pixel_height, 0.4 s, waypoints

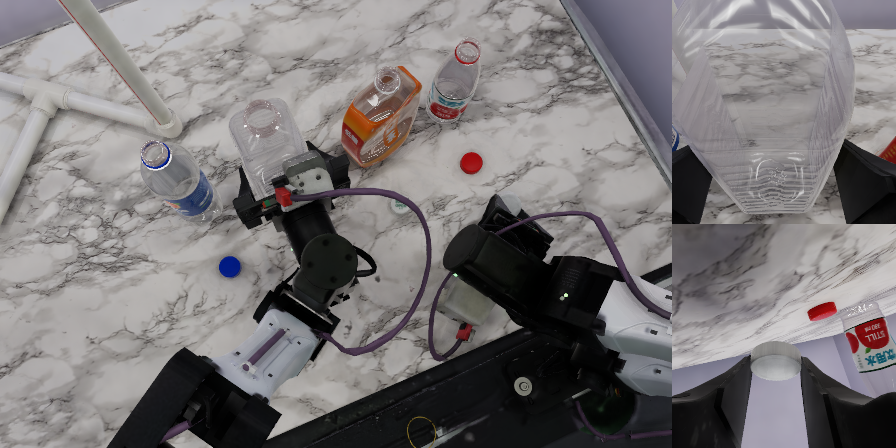R 231 729 192, 1 81 59, -86 -30 42, 39. L -76 676 248, -40 0 91, 91 1 40, 89. Camera 777, 0 97 24, 100 0 0

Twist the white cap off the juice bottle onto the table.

R464217052492496500461 L279204152501501499501
